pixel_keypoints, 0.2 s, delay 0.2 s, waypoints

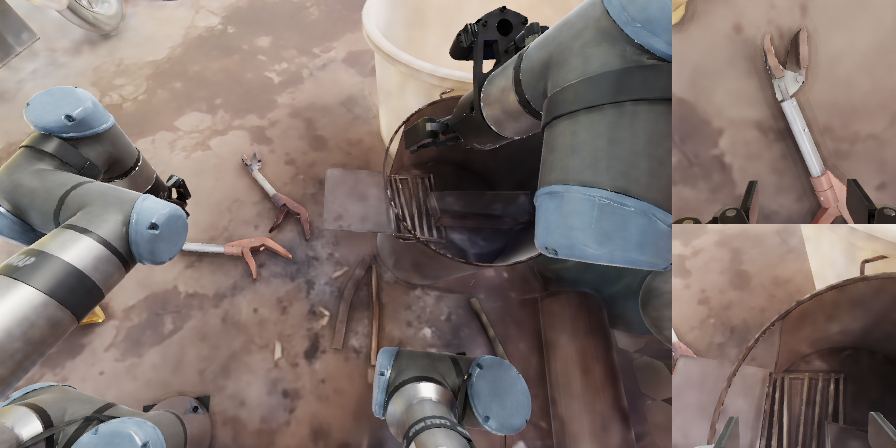R 166 -129 465, -12 0 99, 99 -12 12, 88. L -355 2 623, -7 45 89, 43 -79 44, 63. Camera 752, 6 -46 -88

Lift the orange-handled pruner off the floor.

L349490700378505662370545671
